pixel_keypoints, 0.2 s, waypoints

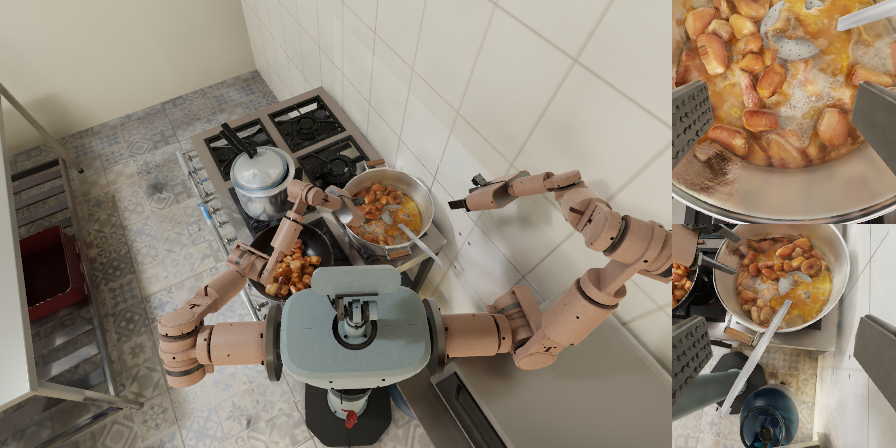R 382 -76 1111, -38 7 92, 81 -46 37, 82. L 99 -45 1411, 50 12 86, 49 78 -39, 81. Camera 1391, -2 -51 -86

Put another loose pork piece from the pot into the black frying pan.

L509474525528502526515467526
